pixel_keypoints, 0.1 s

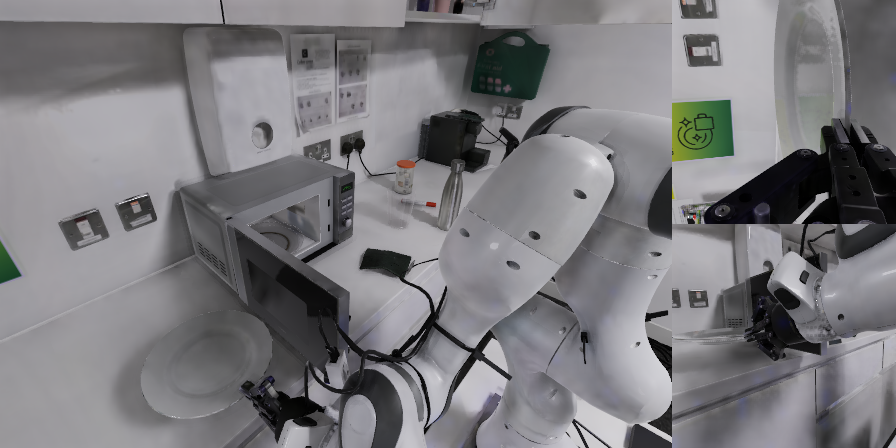R -155 293 582, -76 -10 64, 20 91 37, 5. Camera 626, 0 -86 -51

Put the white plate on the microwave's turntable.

R464785494417732500420744496
